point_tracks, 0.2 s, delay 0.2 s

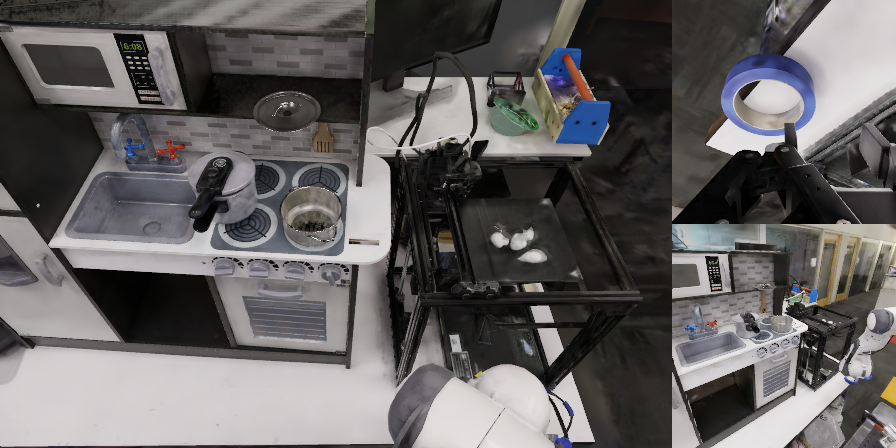R 428 456 1107, 34 38 86, -61 -61 51, 50. Camera 1249, 1 -64 -77
0: (516.7, 415.9, 1.004)
1: (529.5, 429.7, 1.089)
2: (505.6, 405.3, 1.125)

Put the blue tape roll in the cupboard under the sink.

0: (520.1, 416.0, 1.024)
1: (533.3, 427.3, 1.110)
2: (509.6, 403.9, 1.145)
